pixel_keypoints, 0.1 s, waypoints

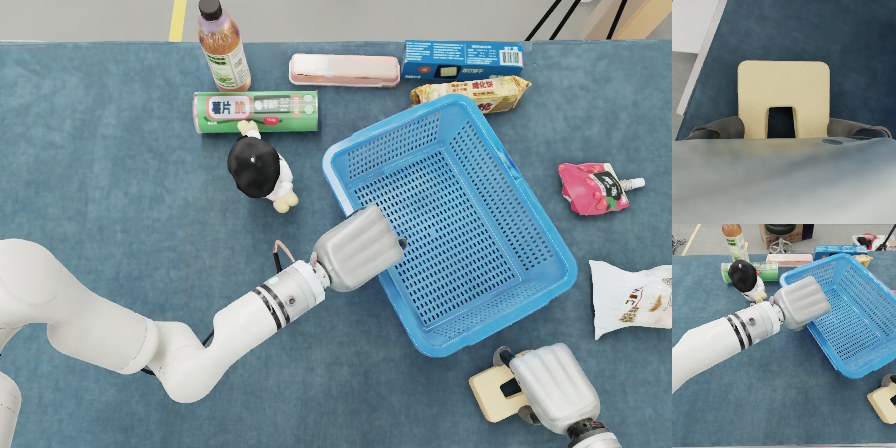R 260 242 778, -28 36 89, -40 -89 24, 55, tips -12 90 127, -27 140 144, -30 80 95, -44 83 74, -59 83 63. L 54 43 763, 22 14 96, 86 -49 -13, 15, tips -3 99 112, 16 119 144, 25 82 91, 38 85 75, 54 87 61. Camera 841, 2 -27 -96

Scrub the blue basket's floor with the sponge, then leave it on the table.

R725726509677751515669725500t500499501i500500500r500500500 L521533499542539500530549498t500500500i500500500
